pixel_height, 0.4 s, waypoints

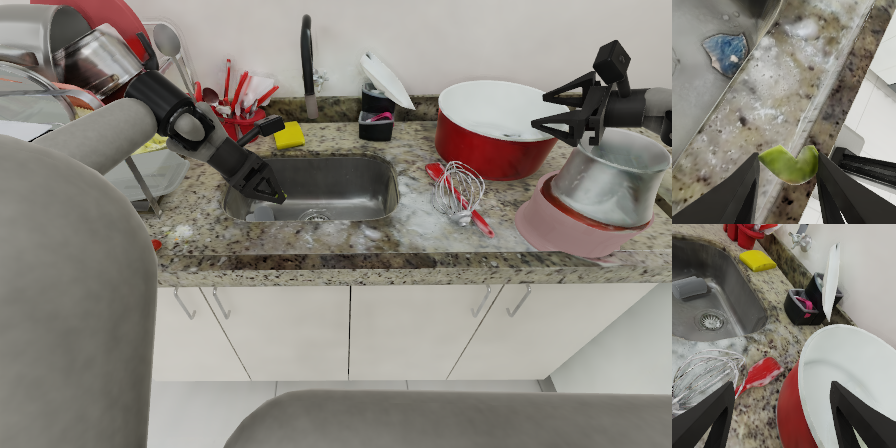R 365 289 555, -72 33 62, 49 -39 78, 60. L -119 404 468, 61 79 2, 48 -35 -81, 35. Base. Camera 532, -1 72 70, 100 2 0

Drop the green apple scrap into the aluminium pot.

R481120230525484499504 L330170178500501445494 B500500500
